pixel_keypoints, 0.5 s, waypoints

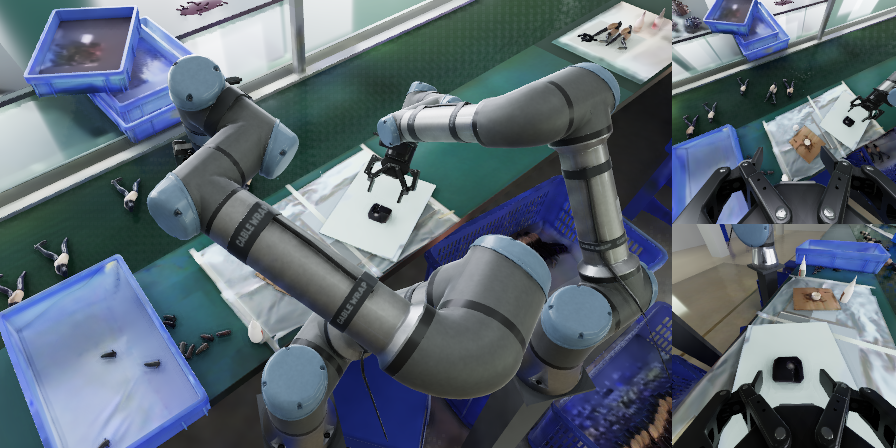R 132 -73 1440, -34 93 13, -88 -36 31, 87. L -221 -119 991, -10 24 97, 97 -19 15, 88. Camera 1096, 0 -65 -76

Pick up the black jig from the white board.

R561415509562485509529465509
